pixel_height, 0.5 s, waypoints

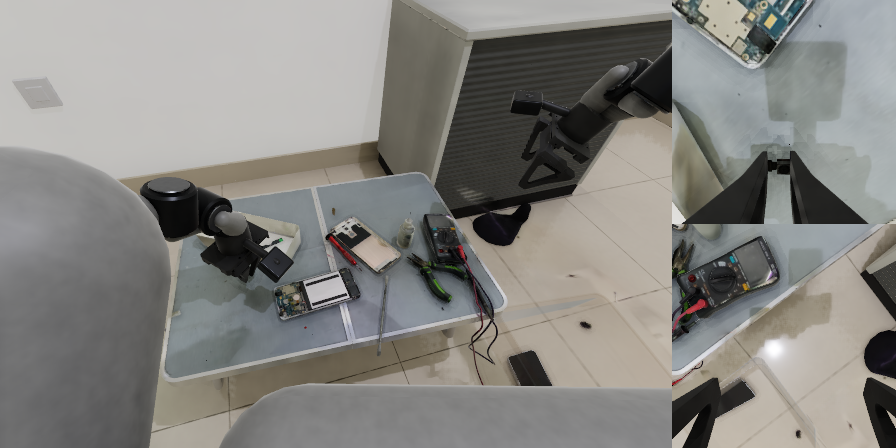R 349 367 493, -35 92 16, 40 -1 92, 89. L -172 517 366, 0 100 -1, -52 -1 -85, 14. Base. Camera 543, 0 72 69, 100 0 0

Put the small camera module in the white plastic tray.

L246228115501546501486 B500500500
